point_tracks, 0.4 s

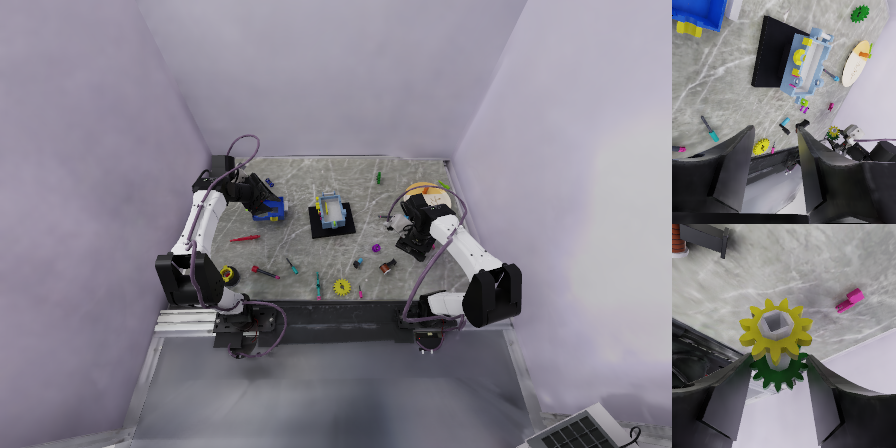R 299 99 913, 6 41 91, 56 -77 30, 54. L -214 -71 880, 45 -3 89, 66 -66 -36, 44. Camera 937, 2 -53 -85
0: (431.0, 240.2, 0.804)
1: (416.8, 260.9, 0.902)
2: (426.7, 243.9, 0.925)
10: (245.2, 201.4, 0.773)
11: (277.9, 196.3, 0.869)
12: (266.9, 209.5, 0.892)

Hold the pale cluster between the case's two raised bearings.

0: (413.1, 241.0, 0.789)
1: (400.9, 248.4, 0.905)
2: (406.0, 240.6, 0.909)
10: (242.9, 197.1, 0.766)
11: (278.1, 197.1, 0.857)
12: (269.8, 210.7, 0.872)
